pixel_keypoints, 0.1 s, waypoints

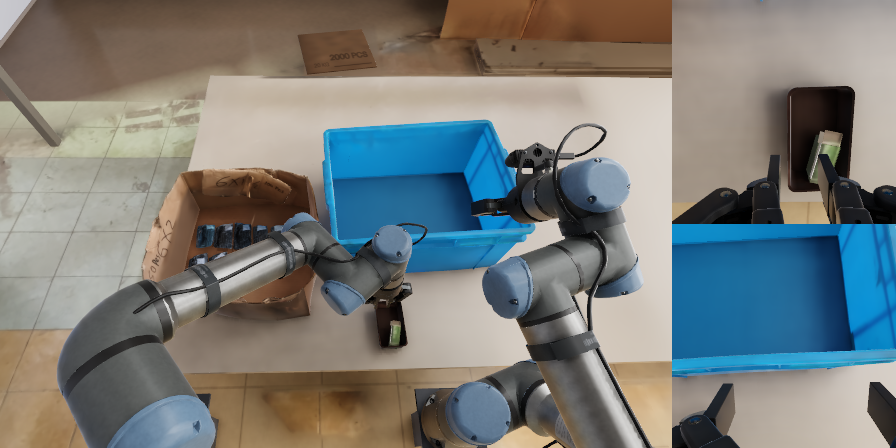R 347 -27 822, -3 9 100, 100 -2 4, 87. L 117 202 975, 3 54 84, 100 -8 1, 27. Camera 1081, 2 -54 -84

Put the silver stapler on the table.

L542564437550595444527598444
